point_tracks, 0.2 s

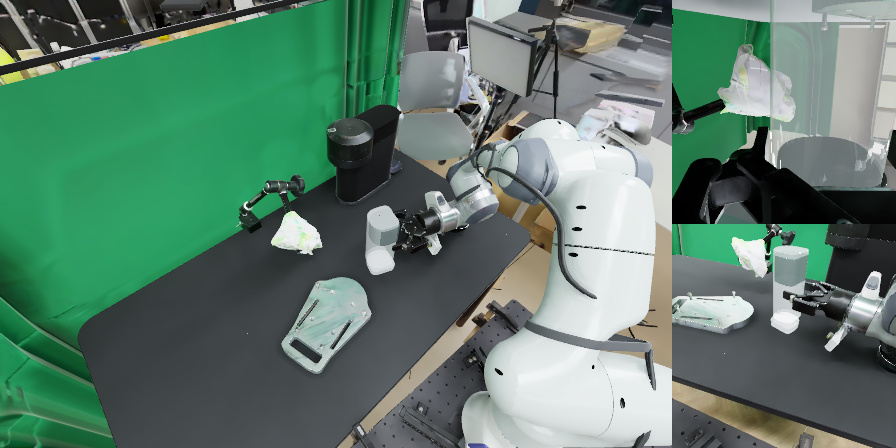R 146 39 956, -94 29 -20, 35 71 -61, 80. Camera 879, 0 -65 -76
0: (421.4, 225.5, 0.980)
1: (378.2, 225.3, 0.986)
2: (393.4, 250.2, 0.925)

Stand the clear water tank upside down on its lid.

0: (424.1, 223.8, 0.979)
1: (384.2, 228.2, 0.968)
2: (394.0, 243.1, 0.931)
